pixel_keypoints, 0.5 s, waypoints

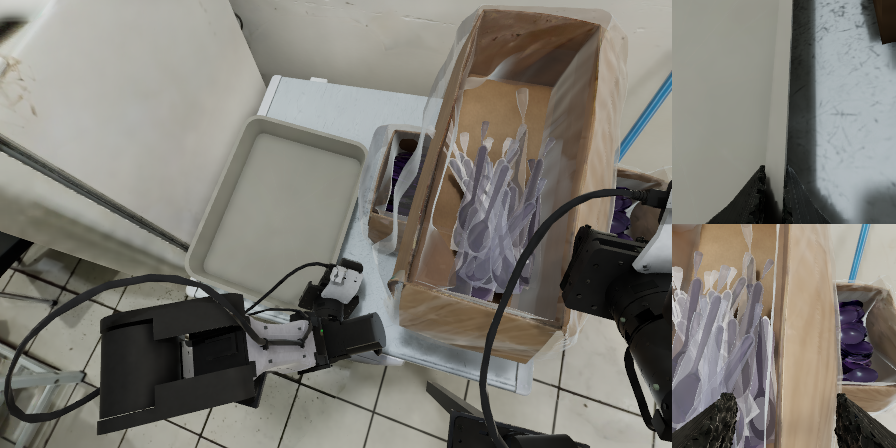R 283 20 356, 32 -44 84, 94 24 -24, 50. L -11 97 719, 4 -61 79, 92 32 21, 9. Camera 745, -12 -33 -94

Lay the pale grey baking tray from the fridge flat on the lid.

R827647500737517499809541502 L485640501496573502487569506
